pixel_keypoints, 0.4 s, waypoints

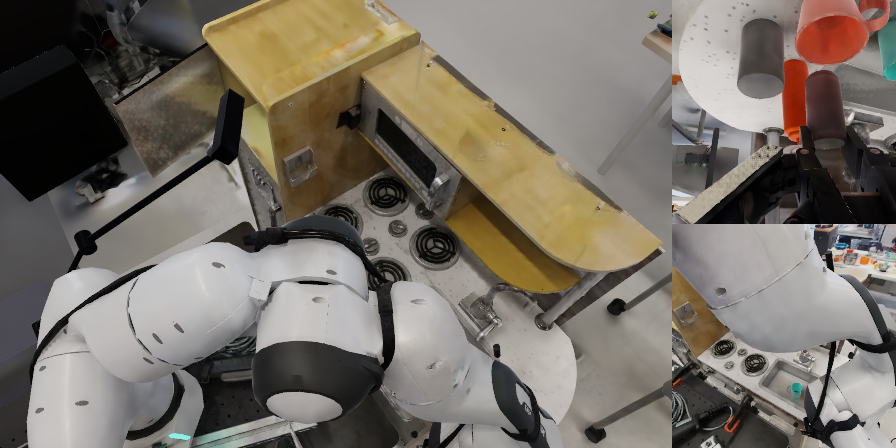R 312 365 980, 36 -15 92, -86 -44 27, 27. Camera 1152, 0 -50 -86

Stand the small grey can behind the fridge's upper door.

R645819493654774498644766491
